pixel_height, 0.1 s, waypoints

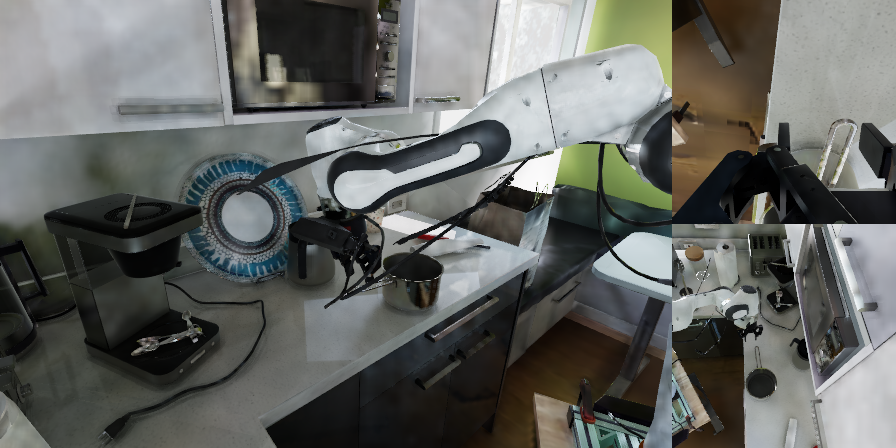R 51 386 676, 21 97 12, -69 6 72, 55. Camera 561, 0 36 93, 100 0 0

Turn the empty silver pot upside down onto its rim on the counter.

R355277165507503497504
